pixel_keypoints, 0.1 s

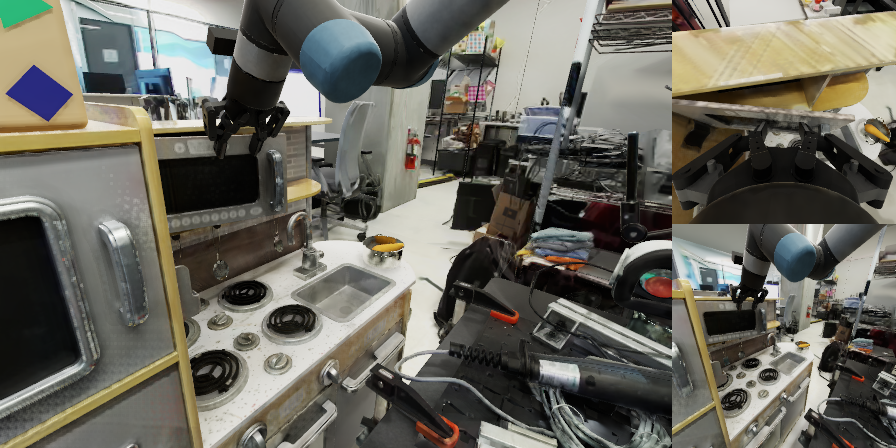R -167 -130 570, -41 57 71, 77 -20 61, 51. Camera 473, 3 -94 -35

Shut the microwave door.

R420299535380387524420383532
